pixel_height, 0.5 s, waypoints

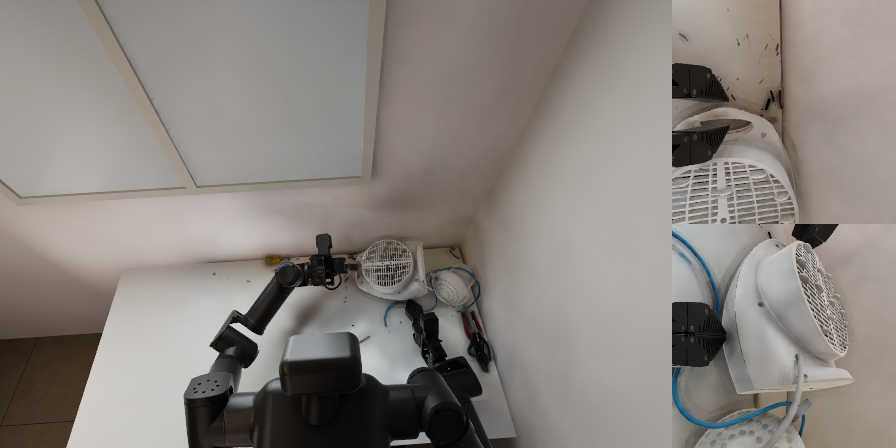R 242 1227 478, -18 46 87, 98 1 20, 0. L 24 1181 600, 39 85 37, 92 -38 -9, 27. Camera 1251, -2 83 56, 100 2 0

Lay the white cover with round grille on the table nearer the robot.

R410303028501500500500 L352270052500500501497
